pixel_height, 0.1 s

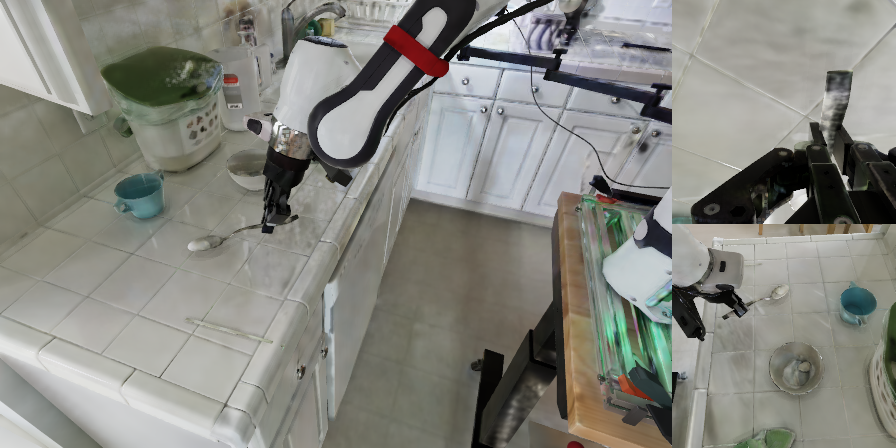R -133 483 547, -34 94 -10, 26 -1 -97, 13. Camera 537, 0 66 75, 100 0 0

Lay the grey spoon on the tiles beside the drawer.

R265228039500503502487
